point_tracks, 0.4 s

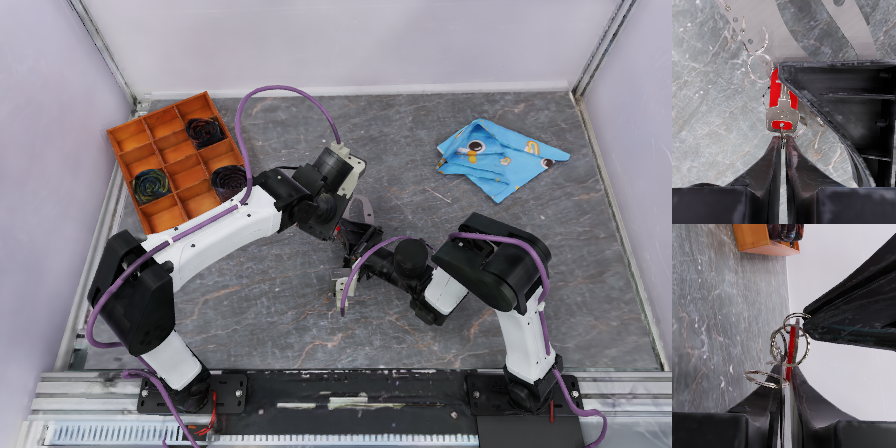R 11 4 986, -84 -43 34, 6 -69 -72, 7. L -17 10 943, 28 5 96, 85 45 -27, 2. Camera 955, -4 -49 -87
0: (393.9, 252.7, 0.946)
1: (341.1, 230.6, 0.996)
2: (342.0, 221.5, 0.976)
10: (306.2, 226.1, 0.827)
11: (332.0, 231.6, 0.940)
12: (322.3, 226.3, 0.946)

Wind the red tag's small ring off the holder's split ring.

0: (394.3, 250.5, 0.937)
1: (341.4, 226.1, 0.983)
2: (341.4, 220.1, 0.967)
10: (309.8, 220.8, 0.834)
11: (332.2, 232.5, 0.946)
12: (323.5, 227.7, 0.952)
